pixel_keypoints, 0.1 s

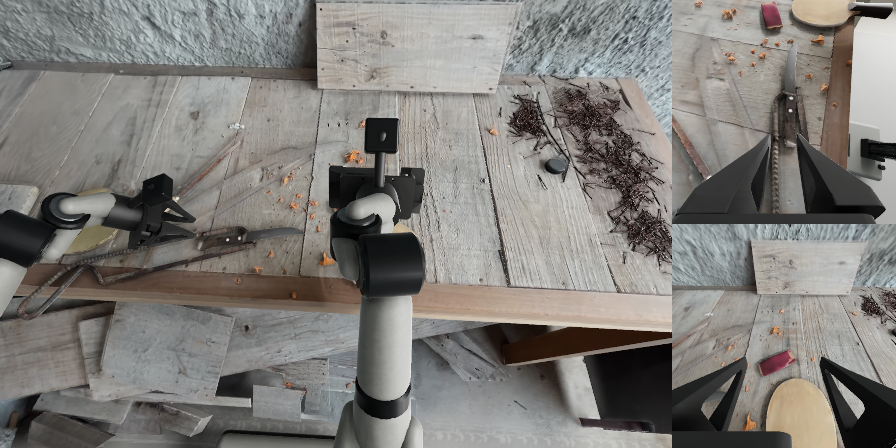R 61 -82 542, 5 -52 85, 100 3 -4, 89. L -280 6 639, 69 22 69, 18 87 -47, 31. Base. Camera 624, -2 -48 -88

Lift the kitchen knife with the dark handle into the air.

R541477500506423499570426500 L290479508358526504360487509 B500500500
